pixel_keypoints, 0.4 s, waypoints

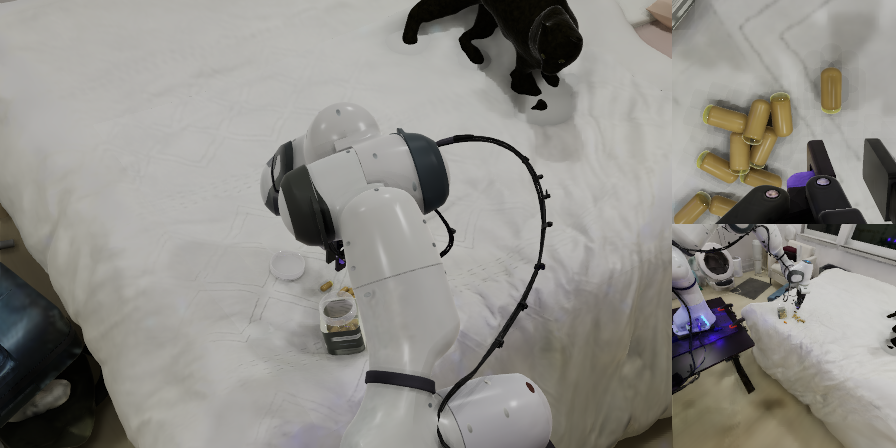R 0 68 1969, -1 73 69, -68 -51 53, 21. Camera 1454, 0 -74 -68

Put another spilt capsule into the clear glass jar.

R489511510496588510483573508
